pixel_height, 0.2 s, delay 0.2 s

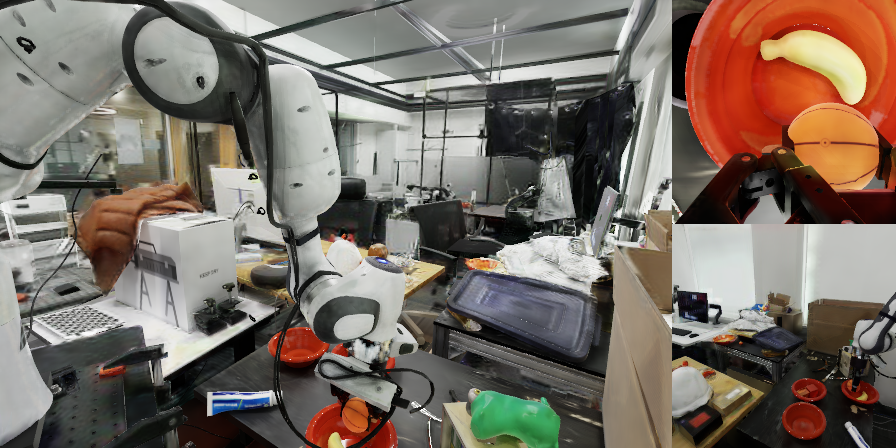R 41 516 569, -12 99 8, -88 -15 46, 52. Camera 577, 0 20 98, 100 0 0

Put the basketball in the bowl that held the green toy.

R330365115502476492460
